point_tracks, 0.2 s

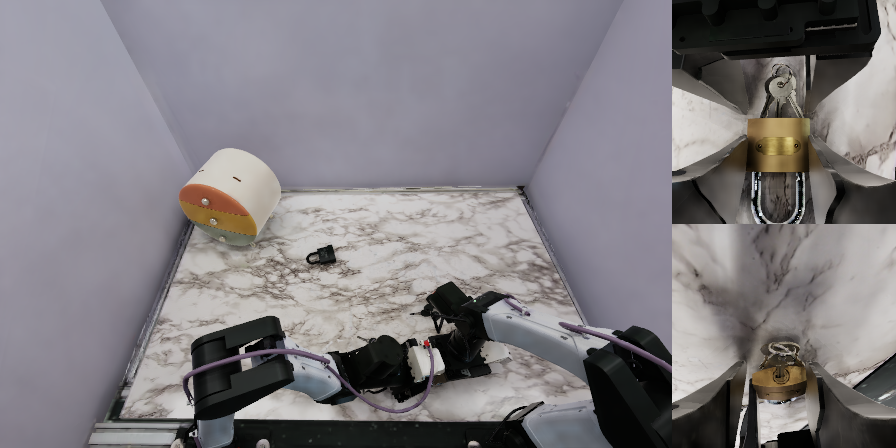R 234 335 771, -1 72 69, 19 68 -71, 50. L 191 341 760, 88 14 45, 20 76 -62, 48. Camera 824, -3 -66 -75
0: (450.3, 345.0, 0.688)
1: (431.7, 354.8, 0.796)
2: (443.9, 384.9, 0.746)
10: (375.9, 377.6, 0.707)
11: (425.1, 390.0, 0.739)
12: (414.6, 359.0, 0.782)

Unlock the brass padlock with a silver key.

0: (450.5, 344.9, 0.685)
1: (431.9, 354.9, 0.793)
2: (444.3, 385.1, 0.743)
10: (375.9, 377.7, 0.707)
11: (421.6, 379.5, 0.753)
12: (417.9, 368.9, 0.768)
